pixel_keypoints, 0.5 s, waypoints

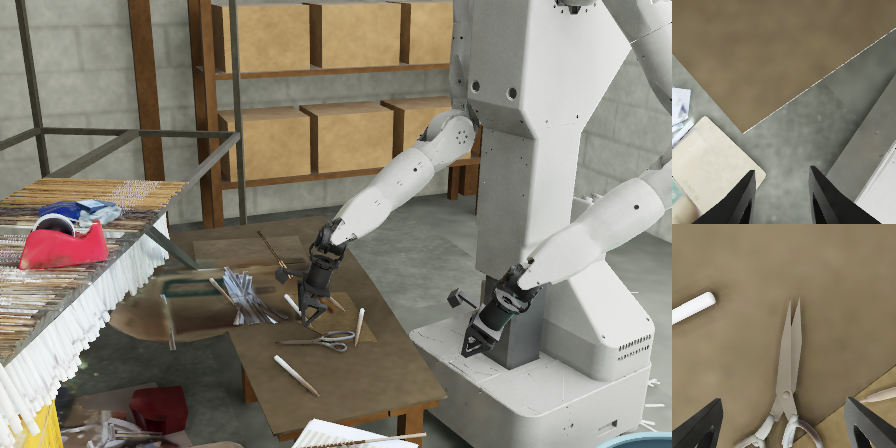R -80 229 1751, -34 90 29, -11 -34 93, 74. L 295 280 1558, -46 75 48, 38 -32 87, 32. Base. Camera 900, 0 -94 -34

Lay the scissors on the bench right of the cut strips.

R502578504487653503486624508 L660630500 B500500500
